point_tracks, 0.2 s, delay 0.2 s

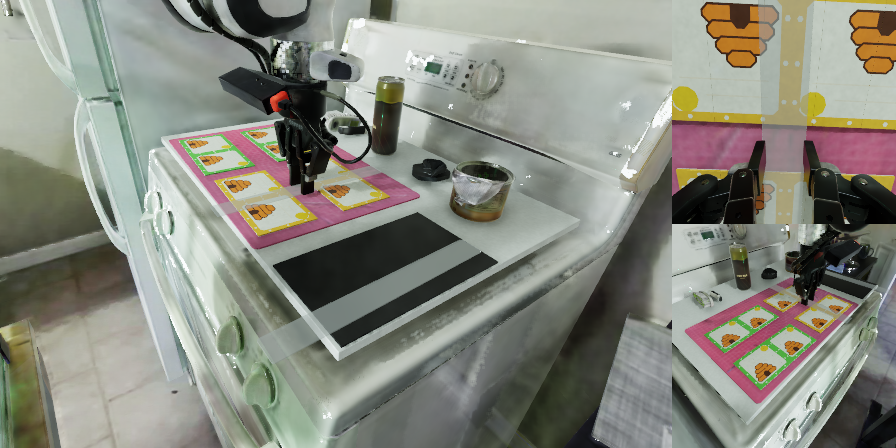R -56 -69 621, -4 84 53, -58 -46 68, 34. Camera 348, 4 -84 -54
0: (301.4, 109.9, 0.557)
1: (310.7, 189.1, 0.603)
2: (293.9, 176.7, 0.639)

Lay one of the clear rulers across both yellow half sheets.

0: (302.0, 110.6, 0.564)
1: (305.1, 184.8, 0.621)
2: (299.2, 180.1, 0.635)
